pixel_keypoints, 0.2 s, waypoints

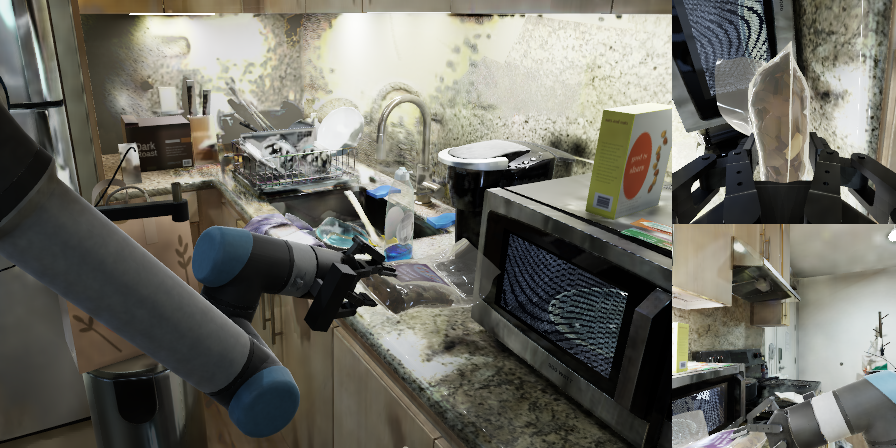R 67 96 863, 75 20 63, -44 87 24, 42. Camera 580, 0 -93 -36

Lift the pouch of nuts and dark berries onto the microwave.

R486551487549560494542578483
